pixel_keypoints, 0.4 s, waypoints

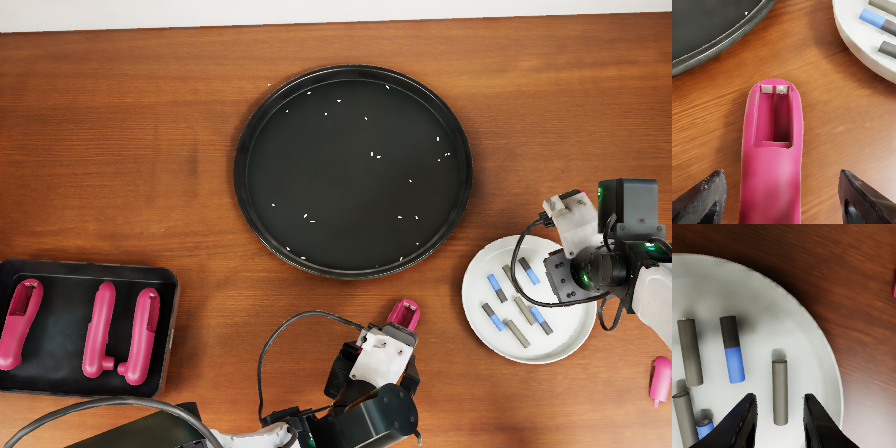R 311 60 900, -4 6 100, 93 -36 6, 24. L 71 172 878, 40 -42 82, 89 40 -23, 56. Camera 925, -3 -37 -93

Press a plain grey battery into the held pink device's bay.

R768578505710586503742567505 L515790508570719512522683507
